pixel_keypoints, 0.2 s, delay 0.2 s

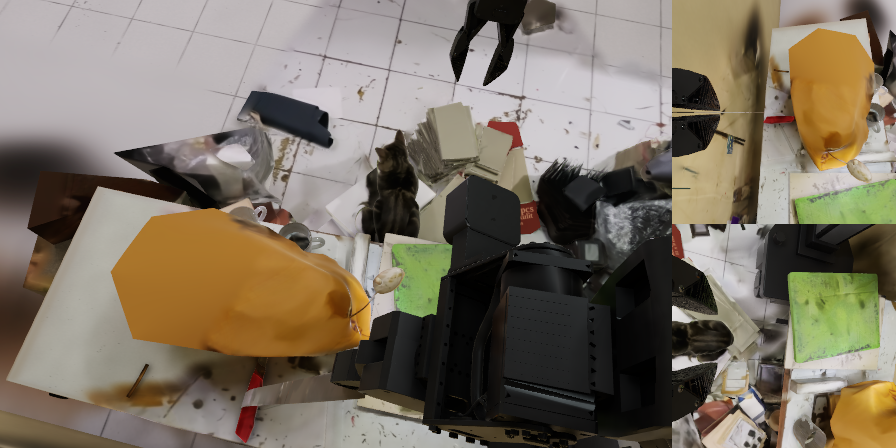R 261 -278 918, -15 76 63, -99 -15 -5, 49. L 13 151 465, -36 34 87, 90 36 23, 2. Camera 1050, 0 -38 -92

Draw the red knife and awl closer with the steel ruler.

R657188500653289500617280500 L593717456541739468524731472
